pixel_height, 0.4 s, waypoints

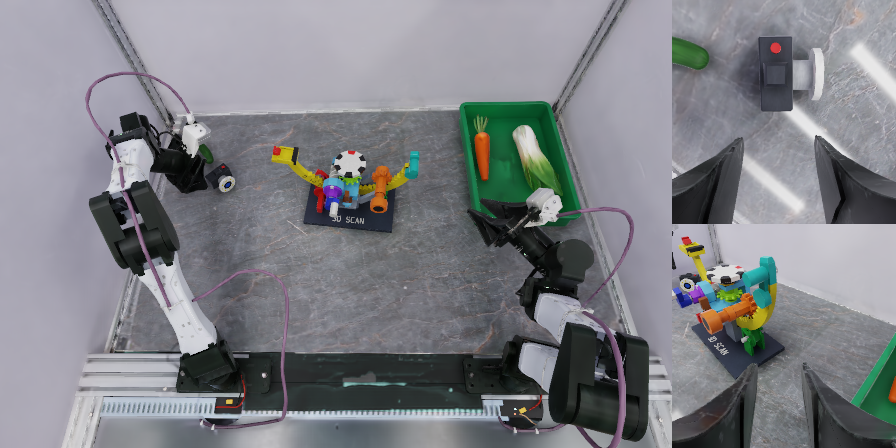R 260 742 440, -64 -16 75, 76 -1 64, 33. L -386 868 617, 45 78 44, 70 0 -72, 55. Camera 948, -4 88 48, 100 4 0

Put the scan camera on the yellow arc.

R481207202498501500499 L198177080501500499501
